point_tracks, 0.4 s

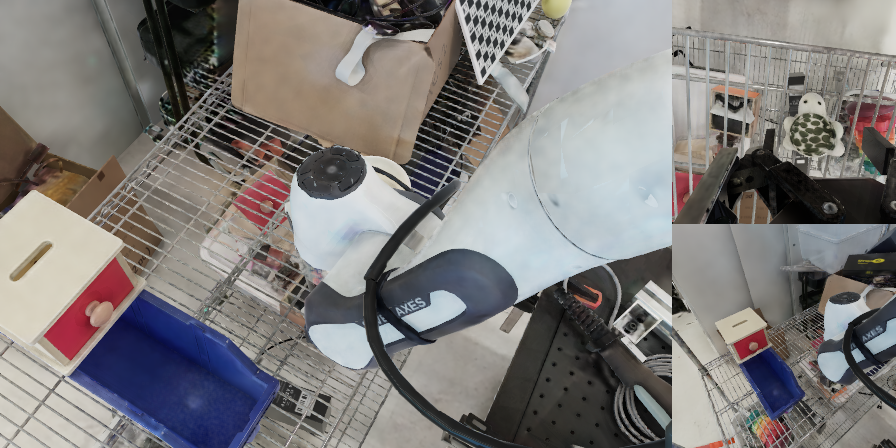R -1 130 869, 1 53 85, -37 79 -49, 77. Camera 847, 0 -54 -84
0: (334.4, 276.1, 0.767)
1: (347.3, 285.6, 0.893)
2: (322.5, 343.0, 0.845)

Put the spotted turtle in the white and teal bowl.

0: (329.2, 279.5, 0.789)
1: (341.4, 288.9, 0.914)
2: (318.2, 345.6, 0.865)
